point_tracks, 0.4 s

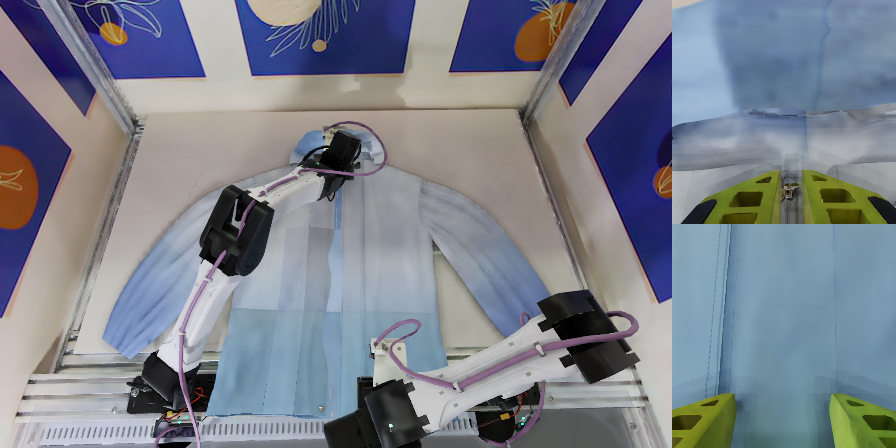R 88 304 726, 2 16 99, 100 -1 -2, 45. L -3 -170 1056, 2 -35 94, 100 2 -2, 7. Camera 857, -1 -51 -86
0: (391.5, 408.2, 0.608)
1: (366.3, 388.7, 0.727)
2: (401.3, 388.6, 0.726)
10: (333.6, 170.5, 0.944)
11: (340.0, 160.6, 1.056)
12: (329.8, 160.4, 1.056)

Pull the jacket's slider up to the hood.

0: (392.2, 407.9, 0.606)
1: (368.6, 389.3, 0.724)
2: (397.8, 389.0, 0.724)
10: (331.6, 170.1, 0.943)
11: (341.7, 158.4, 1.053)
12: (322.9, 158.4, 1.054)
